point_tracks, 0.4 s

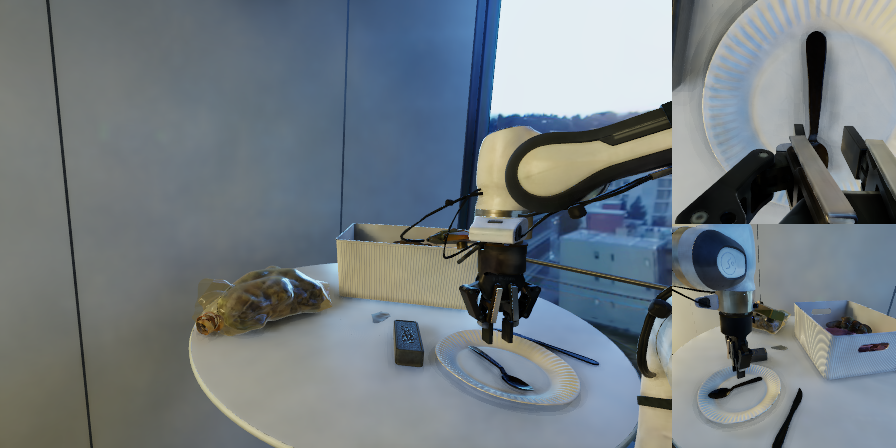R 280 192 581, 0 100 9, 99 -1 13, 33. Camera 338, 3 -99 -15
0: (500.8, 267.0, 0.570)
1: (483.2, 335.9, 0.577)
2: (511.3, 334.3, 0.584)

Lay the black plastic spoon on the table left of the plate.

0: (499.8, 283.8, 0.573)
1: (482.5, 352.2, 0.580)
2: (510.5, 350.4, 0.587)
